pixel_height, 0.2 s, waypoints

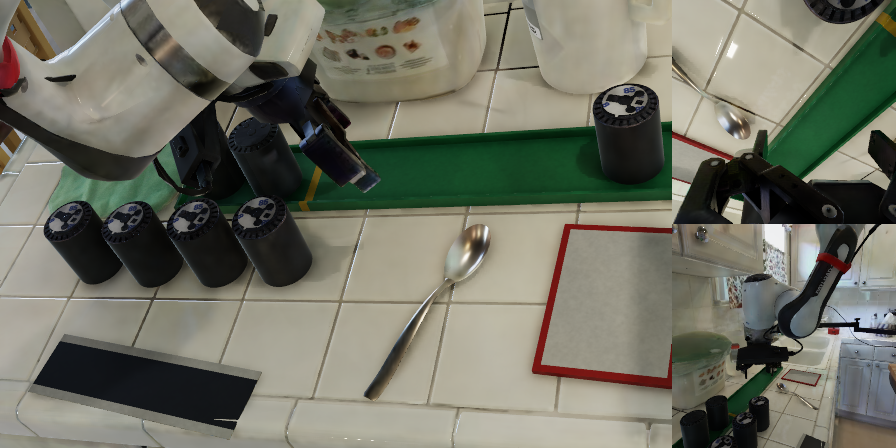R -174 603 671, 31 94 12, -30 -2 95, 88. Camera 708, -23 70 68, 95 31 0

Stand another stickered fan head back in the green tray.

R288179118498503497499
